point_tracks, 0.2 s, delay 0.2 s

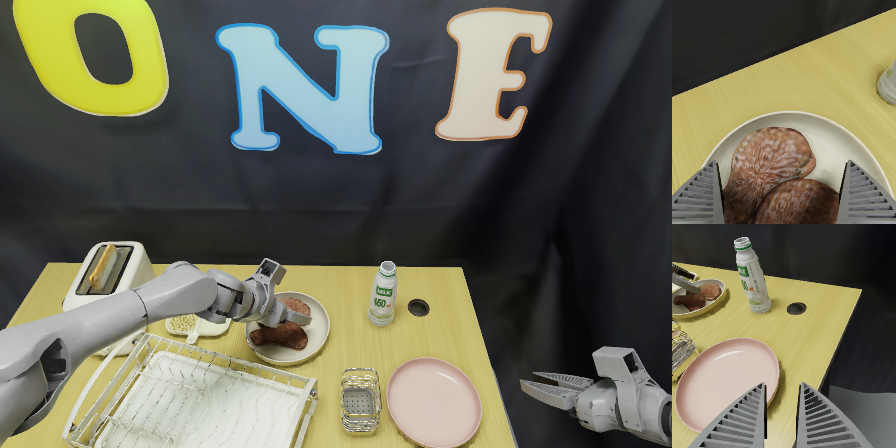R 386 309 875, -47 9 88, 86 -21 47, 30. L -120 212 1108, 27 26 93, 87 35 -35, 115. Camera 963, 3 -75 -66
0: (593.8, 398.1, 0.770)
1: (525.5, 387.4, 0.863)
2: (542.2, 377.7, 0.887)
10: (267.3, 305.5, 0.997)
11: (310.6, 321.7, 1.084)
12: (265.0, 298.7, 1.132)

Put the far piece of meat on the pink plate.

0: (593.8, 398.1, 0.770)
1: (525.3, 387.5, 0.863)
2: (542.4, 377.6, 0.888)
10: (267.4, 303.0, 1.013)
11: (307.8, 322.8, 1.100)
12: (262.8, 299.4, 1.146)
